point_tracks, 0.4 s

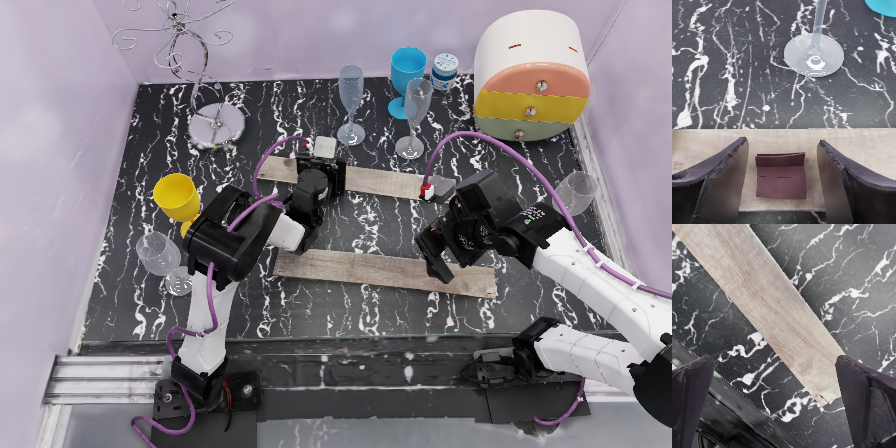R 207 56 917, -39 10 91, 72 -59 38, 90. L -21 -133 1119, 18 -76 63, 98 14 -10, 53. Camera 962, -3 -47 -88
0: (489.3, 250.4, 0.807)
1: (427.1, 272.2, 0.896)
2: (463.9, 236.4, 0.938)
10: (316.5, 204.6, 1.043)
11: (342.5, 168.4, 1.115)
12: (311.4, 164.3, 1.122)

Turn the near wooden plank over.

0: (474.7, 246.0, 0.826)
1: (414.5, 277.0, 0.901)
2: (438.3, 232.2, 0.952)
10: (306.4, 193.3, 0.968)
11: (339.2, 155.2, 1.033)
12: (306.4, 151.5, 1.049)
